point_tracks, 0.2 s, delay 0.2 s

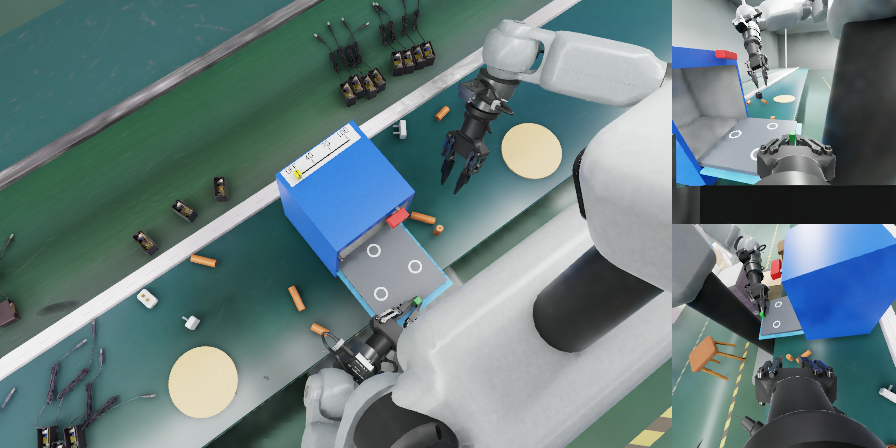R 244 -83 1160, -22 77 60, -63 -58 52, 36. L 172 166 1155, 63 -54 56, 73 66 -18, 16. Camera 1242, 1 -28 -96
0: (470.8, 136.5, 1.088)
1: (460.0, 192.4, 1.146)
2: (440.7, 178.1, 1.175)
10: (384.0, 339.4, 1.088)
11: (423.0, 307.9, 1.152)
12: (410.3, 296.4, 1.158)

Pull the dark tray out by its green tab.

0: (470.8, 136.6, 1.088)
1: (460.0, 192.6, 1.145)
2: (440.7, 178.2, 1.175)
10: (386.2, 341.3, 1.087)
11: (428.2, 312.4, 1.149)
12: (410.6, 296.1, 1.158)
